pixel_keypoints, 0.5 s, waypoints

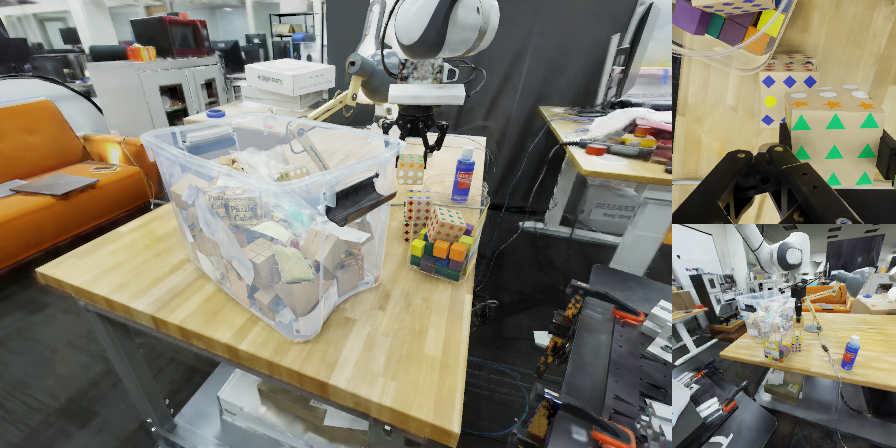R 170 -137 743, 1 87 49, -99 -7 15, 56. Camera 433, -2 -87 -49

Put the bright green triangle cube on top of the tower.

R582328499584411504568410495
